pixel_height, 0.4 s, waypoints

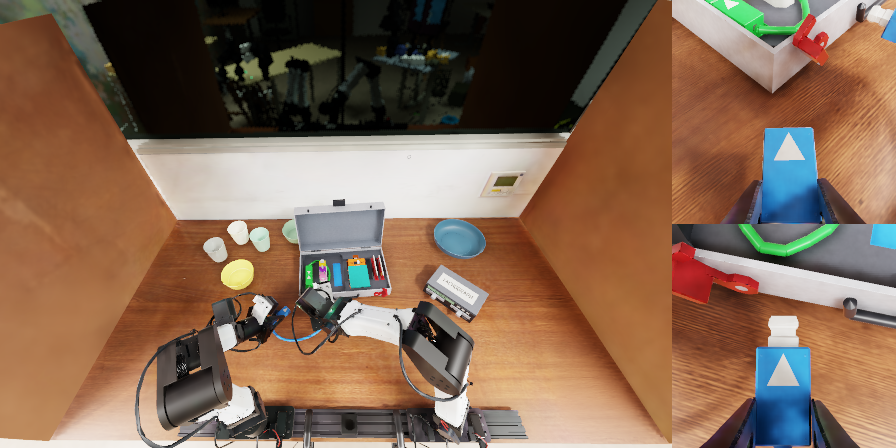R -51 816 363, -13 85 51, 96 -2 27, 23. L -205 830 356, 62 54 56, 71 -9 -70, 24. Camera 878, -2 74 68, 100 2 0

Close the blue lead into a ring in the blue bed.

R330307097501432500477 L289312094512527501476
